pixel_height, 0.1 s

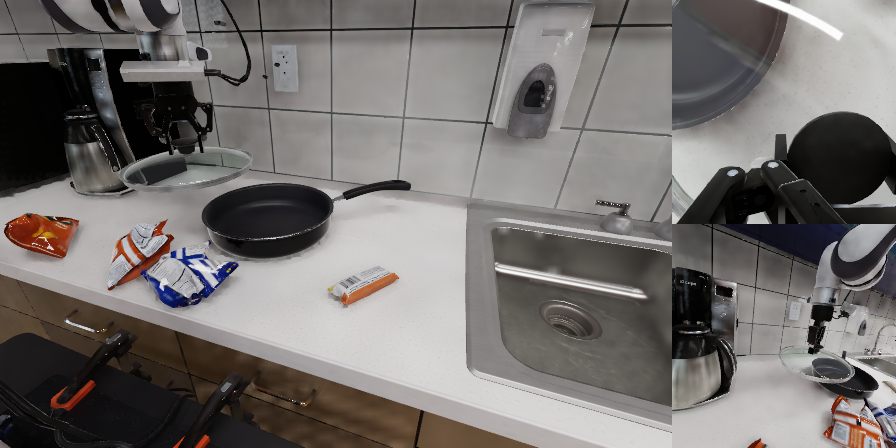R -326 195 710, 0 100 0, -97 0 -26, 58. Camera 361, 0 47 88, 100 0 0

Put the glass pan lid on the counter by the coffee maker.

R174148163499500500459
